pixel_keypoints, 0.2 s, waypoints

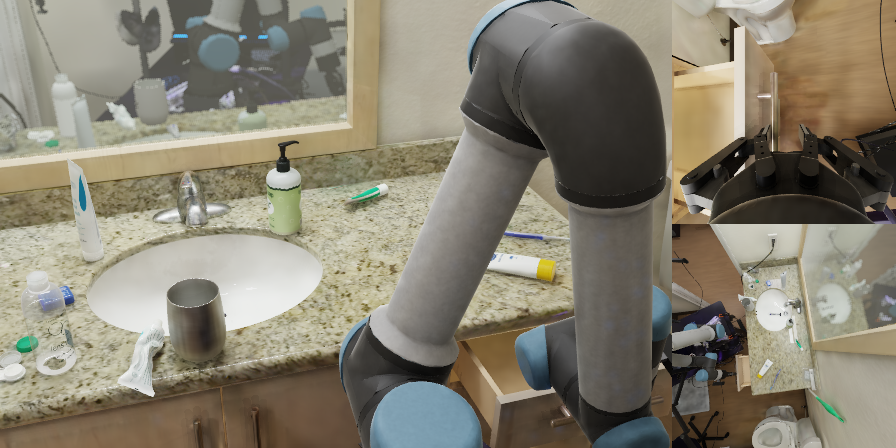R 429 297 1132, 17 66 73, 27 68 -68, 45. Camera 733, 0 -87 -49

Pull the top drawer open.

R787723493767760492788810495
